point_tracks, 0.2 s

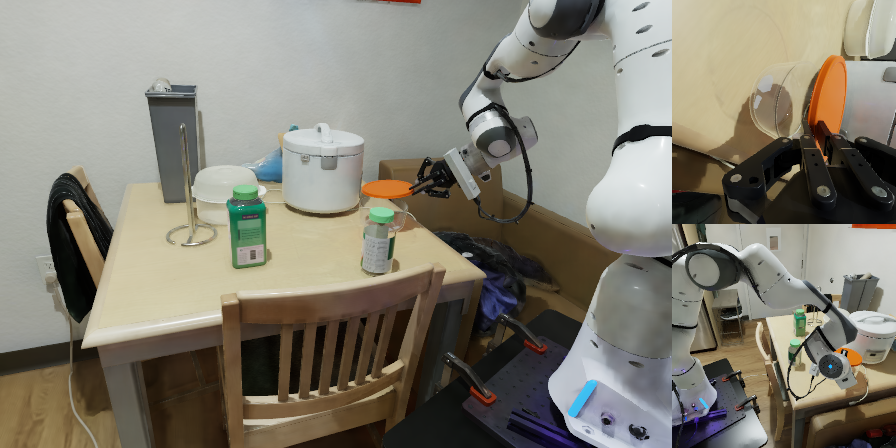R 231 -101 1178, -75 39 54, -52 -85 -11, 13. Camera 516, 6 -91 -41
0: (451.6, 170.7, 1.114)
1: (417.5, 194.3, 1.180)
2: (411.9, 184.6, 1.176)

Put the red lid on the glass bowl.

0: (446.2, 175.4, 1.132)
1: (411.7, 196.7, 1.197)
2: (408.3, 190.8, 1.195)
